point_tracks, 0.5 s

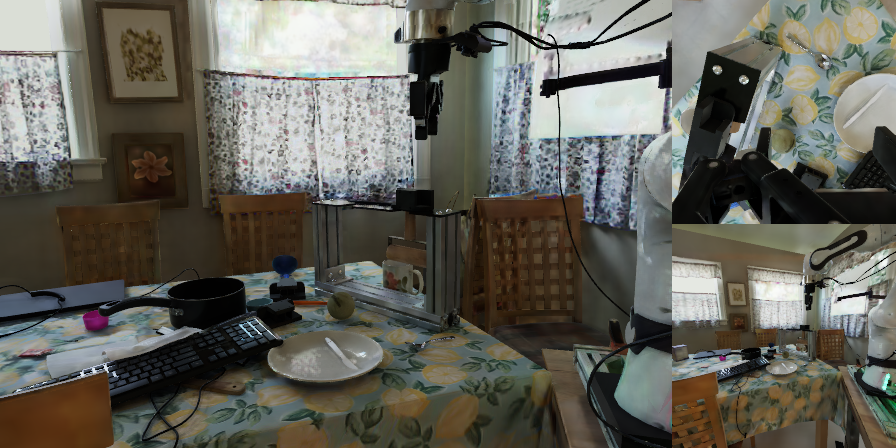R 176 -171 887, 4 95 29, -44 28 -85, 75. Camera 416, -3 -99 -17
0: (428.2, 69.8, 0.852)
1: (433.6, 132.6, 0.928)
2: (420.3, 138.5, 0.847)

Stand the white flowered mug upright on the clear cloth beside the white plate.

0: (420.2, 79.3, 0.951)
1: (425.5, 136.0, 1.022)
2: (413.7, 140.3, 0.946)
